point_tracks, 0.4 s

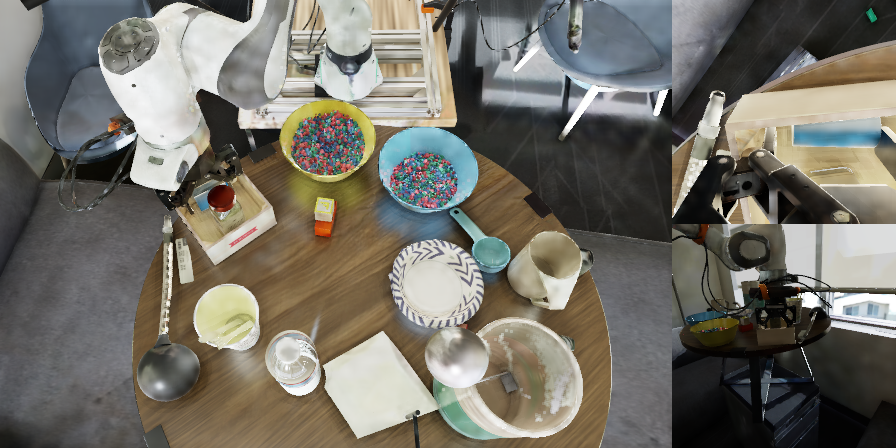R -225 -45 794, 0 44 90, 84 -48 24, 76. Camera 719, 0 -45 -89
0: (190.7, 160.6, 0.686)
1: (185.6, 211.6, 0.783)
2: (234.4, 186.6, 0.805)

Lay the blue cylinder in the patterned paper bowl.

0: (193.3, 158.8, 0.691)
1: (188.2, 210.2, 0.786)
2: (237.1, 185.5, 0.809)
